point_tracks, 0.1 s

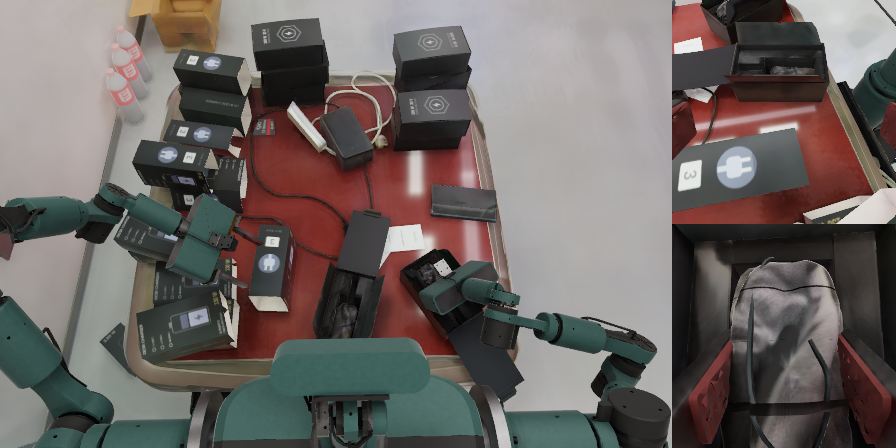R 232 132 1182, -26 0 96, 85 -47 23, 39. L -175 76 1013, 75 46 48, -25 86 -44, 86. Camera 1183, -1 -46 -89
0: (461.1, 286.8, 1.066)
1: (425.0, 287.0, 1.175)
2: (445.5, 274.4, 1.189)
10: (195.6, 235.3, 0.956)
11: (239.8, 286.2, 0.990)
12: (256.8, 238.9, 1.037)

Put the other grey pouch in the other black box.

0: (460.8, 287.4, 1.066)
1: (421.6, 289.4, 1.173)
2: (448.0, 273.2, 1.191)
10: (195.7, 235.2, 0.956)
11: (239.8, 286.2, 0.990)
12: (256.8, 238.8, 1.037)
